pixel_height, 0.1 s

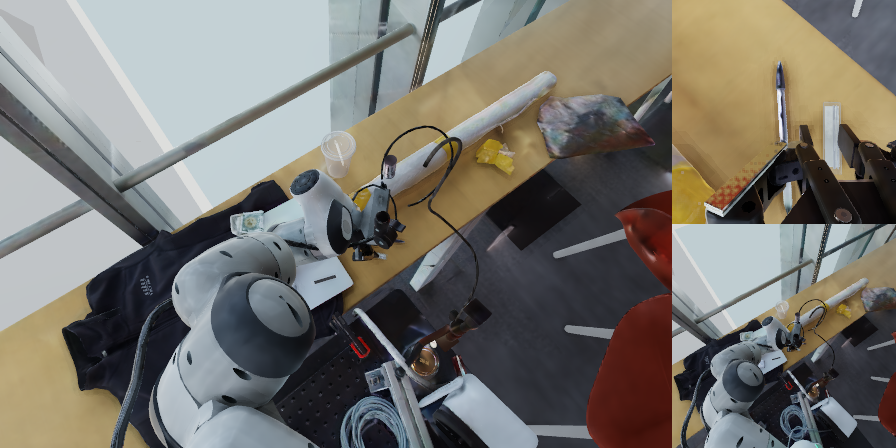R 106 947 363, 50 86 -9, -17 -1 -99, 30. Camera 967, 0 91 42, 100 0 0

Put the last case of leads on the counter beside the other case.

R375249024500500500499
